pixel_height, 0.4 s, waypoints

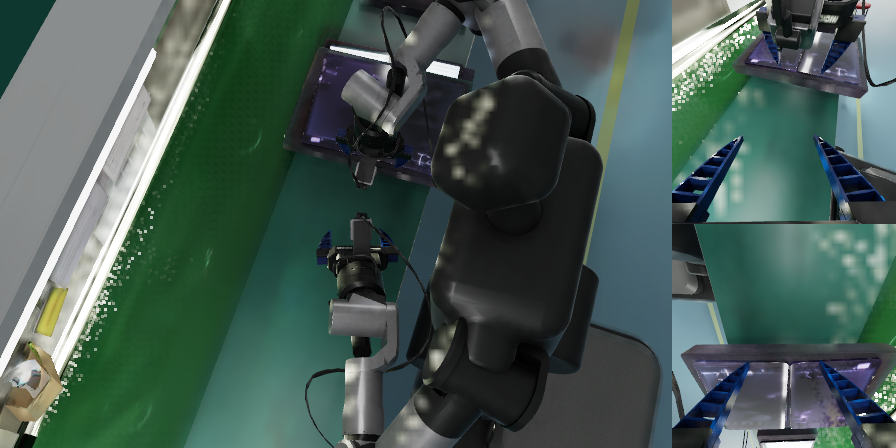R 83 1447 749, 1 100 10, -97 -1 26, 101. L 41 1441 558, -3 58 81, 100 1 4, 102. Camera 1561, 0 93 38, 100 0 0

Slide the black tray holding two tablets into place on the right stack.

R366164102501499499501 L353243121498499499501
